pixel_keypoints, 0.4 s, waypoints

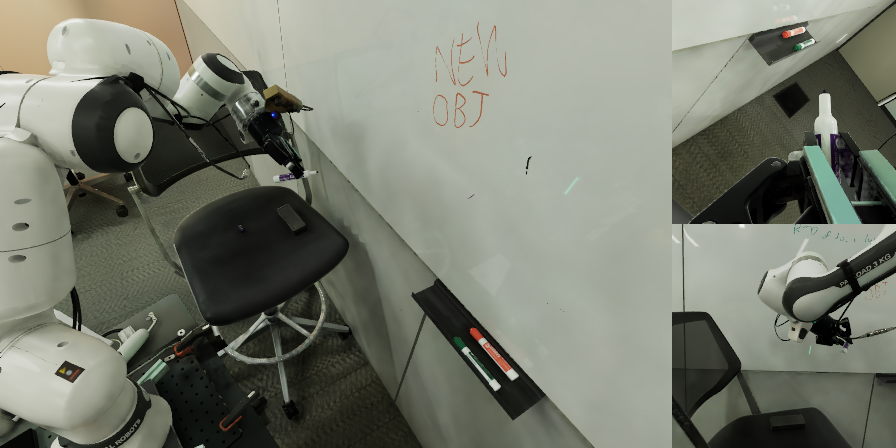R -87 -123 821, 62 78 -13, -31 9 -95, 18. Camera 812, 0 -70 -71

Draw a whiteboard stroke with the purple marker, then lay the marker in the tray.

R436314410473365382470360399
